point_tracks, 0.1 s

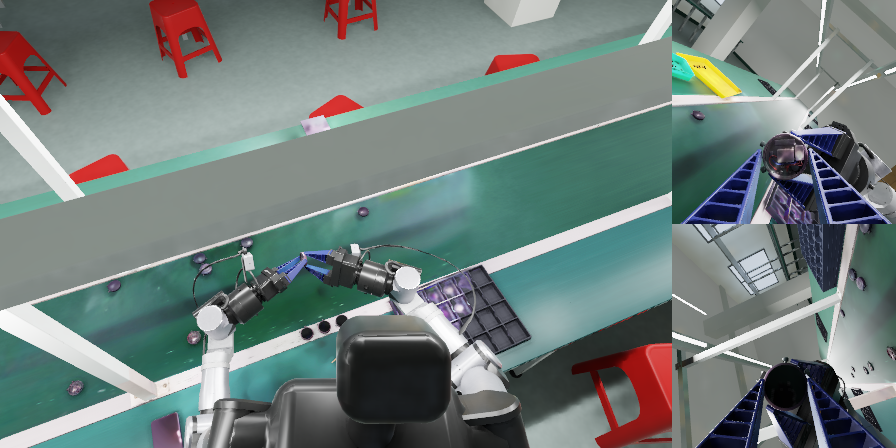R -84 101 1161, -92 -30 24, -12 82 56, 41. L -100 101 1156, 73 -62 28, 41 8 -91, 46. Camera 1292, 0 -56 -83
0: (345.9, 273.5, 1.133)
1: (307.3, 251.1, 1.144)
2: (305.6, 267.8, 1.179)
10: (267.1, 288.3, 1.123)
11: (304.5, 262.0, 1.126)
12: (296.6, 258.2, 1.186)

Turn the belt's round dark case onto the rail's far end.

0: (347.6, 274.0, 1.136)
1: (308.9, 253.2, 1.150)
2: (307.4, 266.7, 1.178)
10: (265.5, 289.1, 1.121)
11: (304.0, 263.2, 1.118)
12: (294.2, 258.5, 1.192)
